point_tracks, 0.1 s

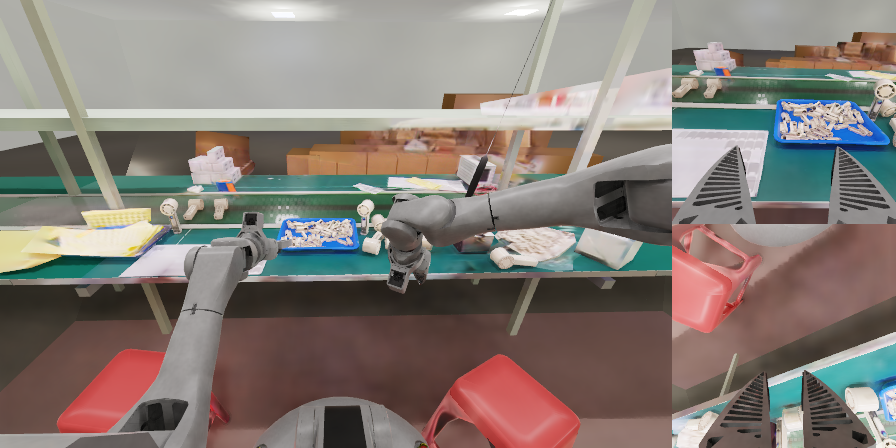R 222 158 803, 28 49 83, -87 -23 43, 46. L -211 59 877, 0 -2 100, 100 -2 0, 119. Base. Camera 605, 0 -89 -46
0: (408.8, 262.2, 0.704)
1: (422.2, 281.0, 0.789)
2: (400.1, 274.0, 0.817)
10: (260.2, 246.3, 0.757)
11: (292.1, 242.0, 0.876)
12: (249.3, 242.8, 0.877)
base: (0.000, 0.000, 0.000)

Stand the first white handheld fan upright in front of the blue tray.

0: (408.8, 262.2, 0.704)
1: (422.4, 281.0, 0.789)
2: (399.9, 273.9, 0.818)
base: (0.010, 0.001, 0.003)
